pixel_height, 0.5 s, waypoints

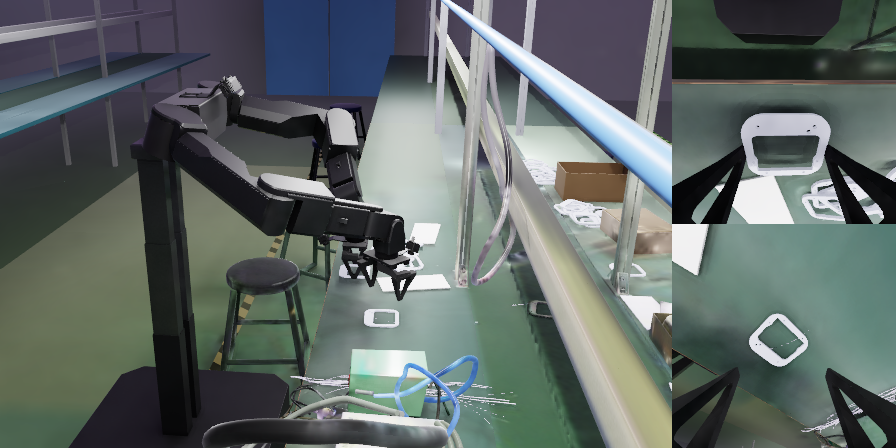R 122 724 1519, 0 100 0, 63 0 -77, 98. L 54 785 1786, 0 100 3, 9 -3 100, 87. Camera 809, 0 34 94, 100 0 0

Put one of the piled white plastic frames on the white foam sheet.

R385290083501500501502 L355271017499501499493
